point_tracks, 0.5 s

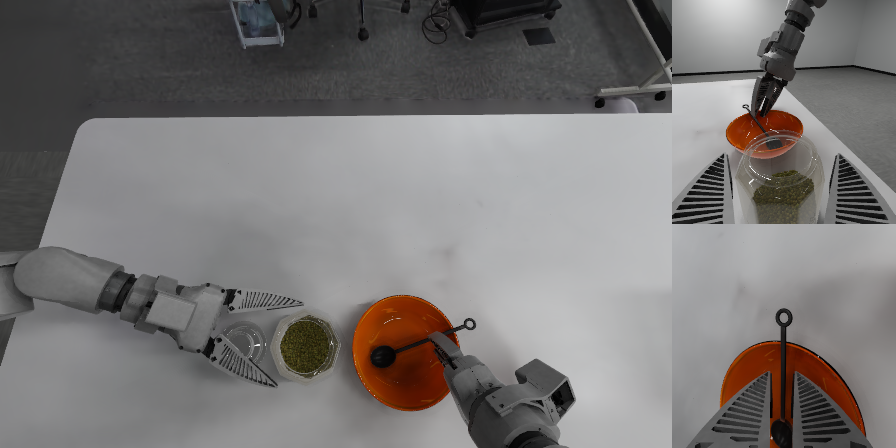R 186 221 582, -11 -12 99, 41 90 15, 23. L -84 193 524, 90 37 25, -28 90 -32, 118. Camera 705, 0 -34 -94
0: (473.3, 385.7, 0.463)
1: (433.9, 335.1, 0.579)
2: (442.6, 355.1, 0.585)
10: (212.4, 319.9, 0.495)
11: (270.1, 386.5, 0.502)
12: (298.5, 300.3, 0.547)

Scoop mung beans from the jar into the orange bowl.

0: (469.6, 378.9, 0.477)
1: (432.3, 330.7, 0.593)
2: (440.8, 350.3, 0.599)
10: (220.3, 322.6, 0.498)
11: (277.7, 388.5, 0.507)
12: (304.8, 301.7, 0.552)
